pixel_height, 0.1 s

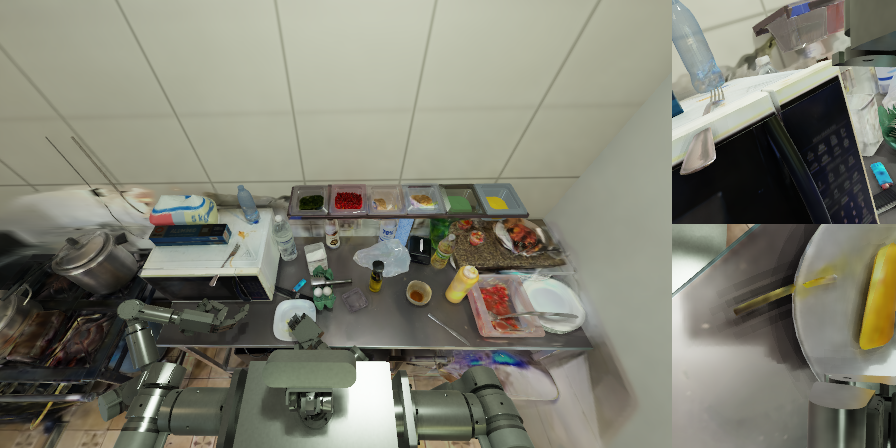R -181 1242 376, -2 100 4, 24 5 -97, 82, tips -60 -47 147, -84 -141 146, -61 -163 144, -5 -90 64. L -491 994 430, -1 36 93, 100 1 0, 129, tips -62 47 147, -95 192 126, -73 218 120, -11 105 32. Camera 1267, -2 77 64, 100 3 0

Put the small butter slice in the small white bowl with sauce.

R305336025502500498494t500496498i504507498m504507499r500500500 L220303273500500500501m500501500
